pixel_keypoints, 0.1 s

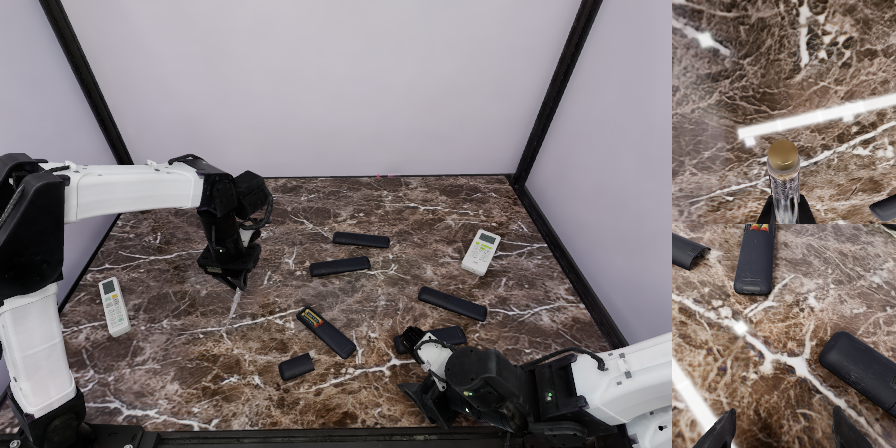R 135 262 641, -54 11 84, 68 -54 50, 57. L -191 122 738, 5 77 63, 98 8 -18, 13. Camera 663, -1 -74 -68

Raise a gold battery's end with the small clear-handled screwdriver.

R632746488556739479584689488 L372554522387627503377626498
